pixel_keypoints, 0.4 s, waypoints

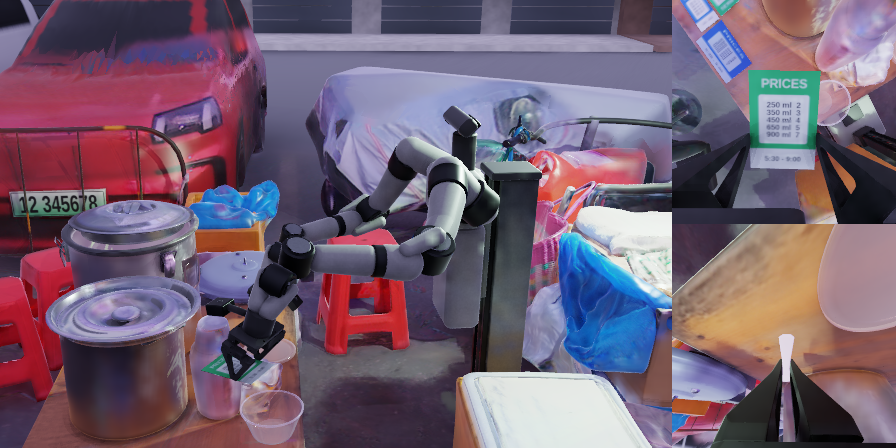R -221 248 2065, -31 83 46, -36 34 -87, 8. L -173 274 1424, -28 84 46, 46 -31 83, 79. Base. Camera 999, 0 -94 -34

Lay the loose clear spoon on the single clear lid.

R449600467436652461435657463 L426638500424693498398727502 B500500500
